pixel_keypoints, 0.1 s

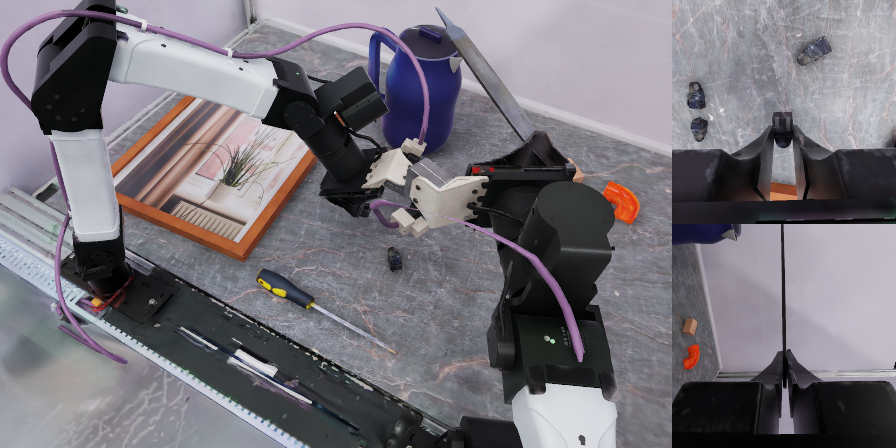R 216 -89 564, 1 -79 62, 1 -62 -79, 4. L 39 -29 836, 51 59 63, -37 81 -46, 18. Camera 716, 0 -62 -78

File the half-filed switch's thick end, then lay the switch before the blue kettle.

R722508502690389500696371507 L473377472530438471532423459
